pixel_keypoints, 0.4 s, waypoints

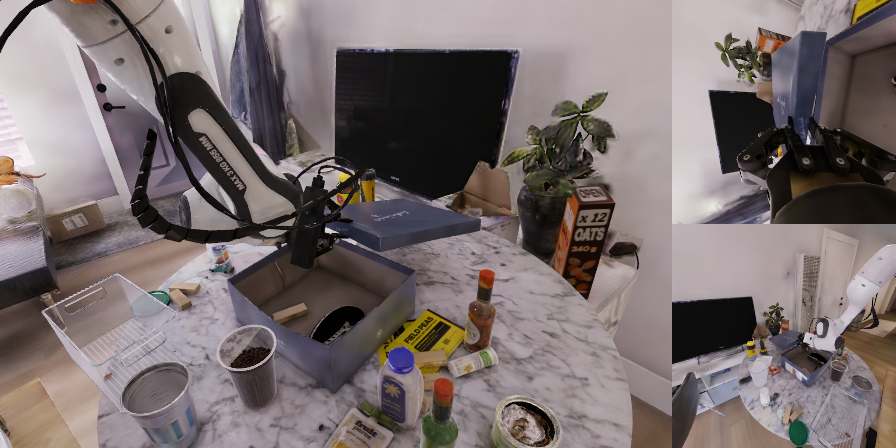R 19 9 803, 75 6 66, -20 97 14, 31. Camera 578, -7 -88 -47

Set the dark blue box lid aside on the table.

R463502492508501499506514494
